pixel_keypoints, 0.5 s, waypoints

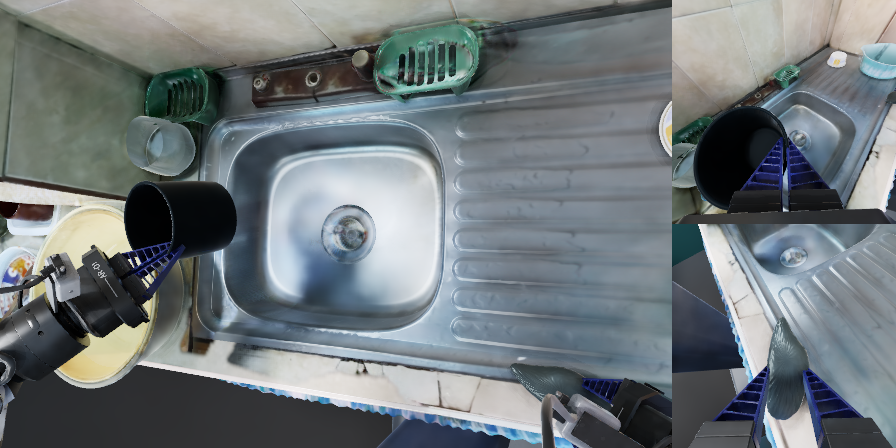R 292 217 586, -24 -12 96, 48 -88 1, 44. L -221 32 651, 77 -59 24, 63 71 -31, 7. Camera 696, -42 -9 -90

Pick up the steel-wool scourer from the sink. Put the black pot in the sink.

R800729409701652418710630413 L390571600467527589461511583
